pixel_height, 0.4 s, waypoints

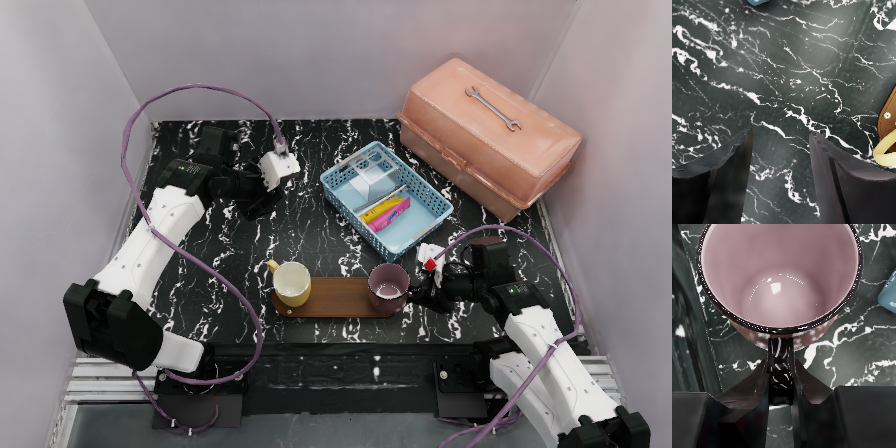R 172 845 321, -81 54 23, 31 5 95, 14. L -146 728 493, 56 72 41, 39 21 -90, 41. Camera 943, 0 86 51, 100 0 0

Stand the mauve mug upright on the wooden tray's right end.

R415291101505500501486 L268199216500500500501
